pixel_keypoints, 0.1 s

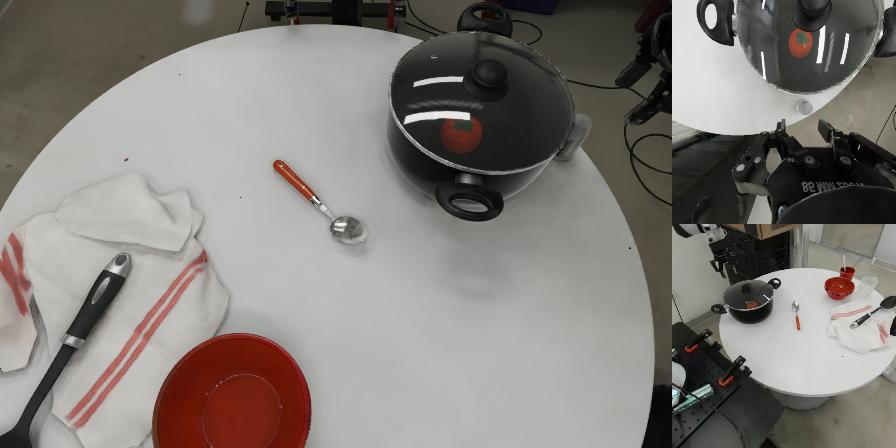R 368 -156 539, -20 44 87, 15 -87 47, 60. Camera 549, 0 -45 -89

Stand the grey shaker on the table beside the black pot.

R872187498793342506785274498
